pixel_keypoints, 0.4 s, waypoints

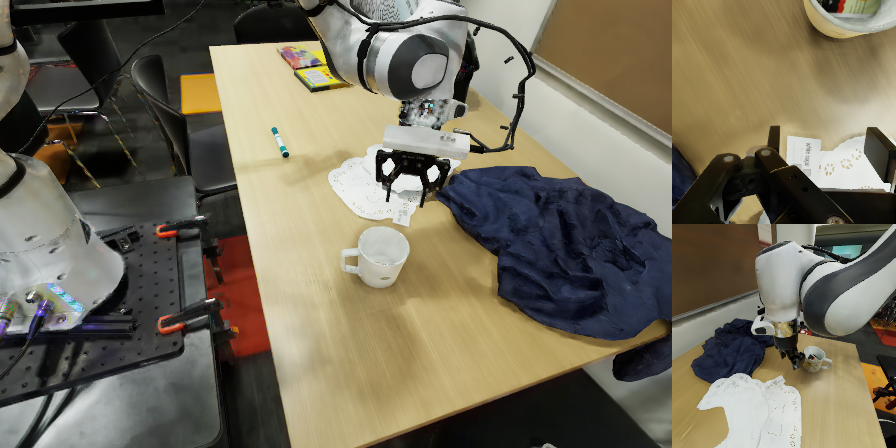R 141 -49 729, -6 81 59, -98 -16 13, 65. Camera 581, 6 -69 -72

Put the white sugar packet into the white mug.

R582401537590476555549463554
